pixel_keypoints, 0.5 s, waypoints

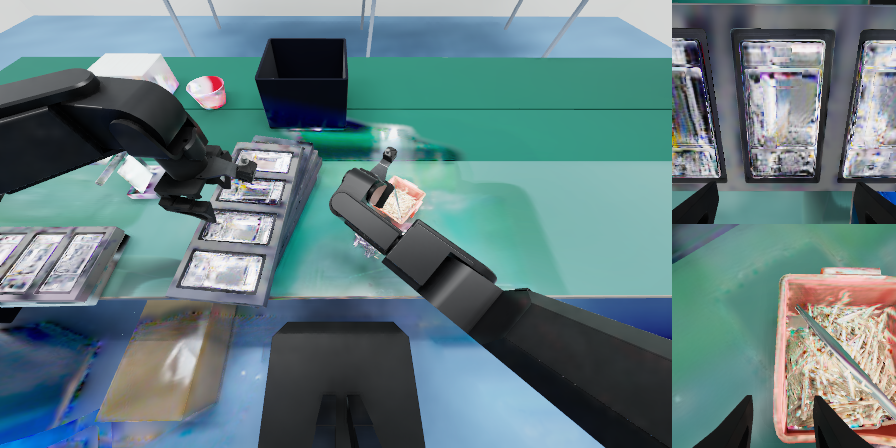R 124 -99 611, 42 -9 90, 78 55 -31, 33. L -227 -44 402, 0 50 87, -9 86 -50, 76. Base. Camera 573, 0 -49 -87

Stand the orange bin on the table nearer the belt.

R530450505533447507550462503 L342392502374496504391439498 B500500500
